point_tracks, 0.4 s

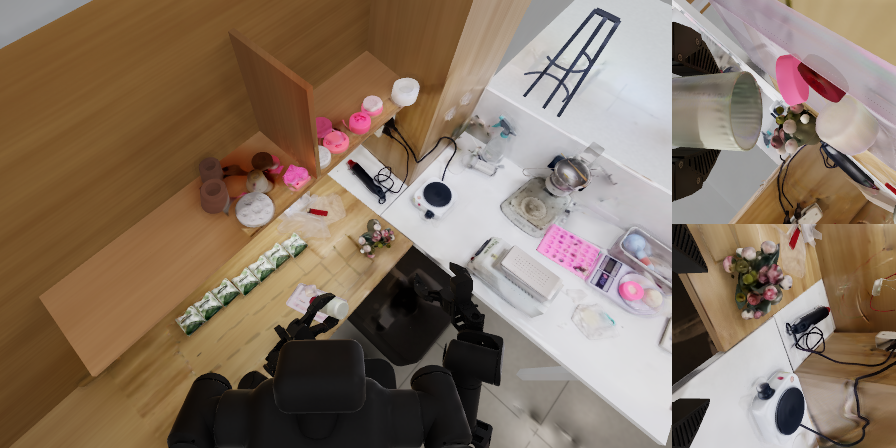R 300 138 1098, -25 -49 83, 95 -29 11, 108. L -1 253 1116, 73 -58 36, -41 -79 -45, 59. Camera 1214, -1 -41 -91
0: (450.8, 292.6, 0.998)
1: (412.2, 273.8, 1.091)
2: (449.5, 261.6, 1.106)
10: (307.5, 328.6, 1.073)
11: (330.7, 294.2, 1.099)
12: (340.8, 311.1, 1.134)

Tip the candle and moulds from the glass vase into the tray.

10: (303.9, 325.4, 1.051)
11: (329.8, 294.6, 1.088)
12: (335.9, 303.6, 1.099)
